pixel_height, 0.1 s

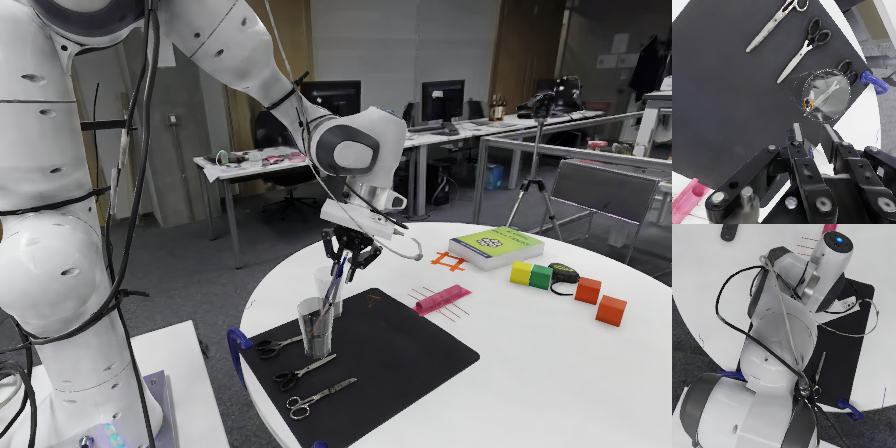R -1 391 699, -28 96 -1, -93 -27 26, 24. Camera 579, -1 37 93, 100 3 0

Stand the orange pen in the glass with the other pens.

R339278187504496506501
